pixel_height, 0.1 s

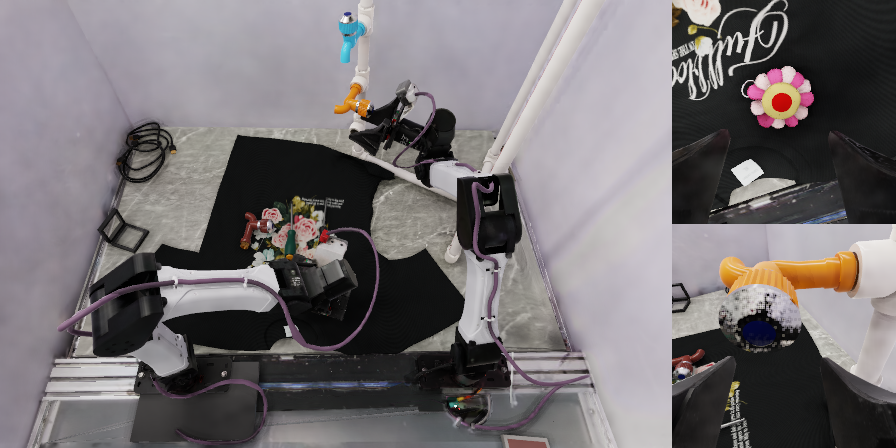R 82 711 726, -91 -12 39, 38 6 92, 73. L -10 864 343, 20 83 53, 94 -1 -34, 86. Camera 945, 3 85 53, 100 -3 0

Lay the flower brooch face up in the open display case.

R361126235500500500501 L321297077501500500501
